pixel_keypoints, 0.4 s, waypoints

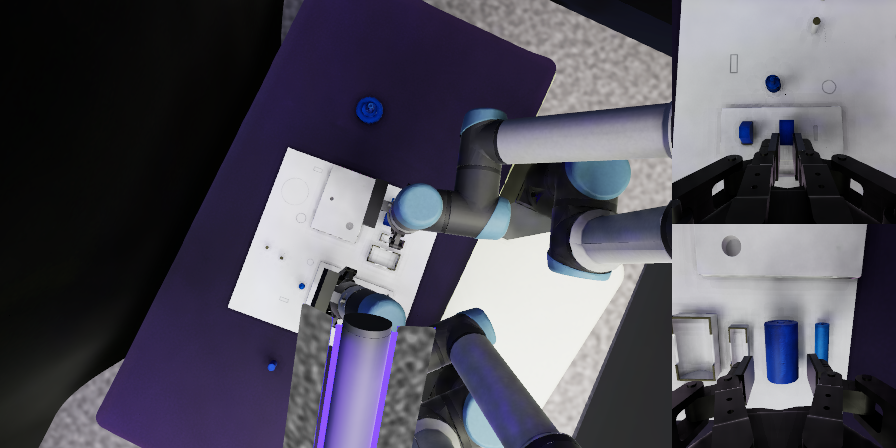R 137 -8 1274, 0 8 100, 30 -95 8, 42. L -14 146 1284, -33 -5 94, 35 -93 7, 11. Camera 1343, 0 -8 -100

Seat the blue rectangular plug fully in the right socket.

R570486500559513500568476500 L513616504495595503492608504
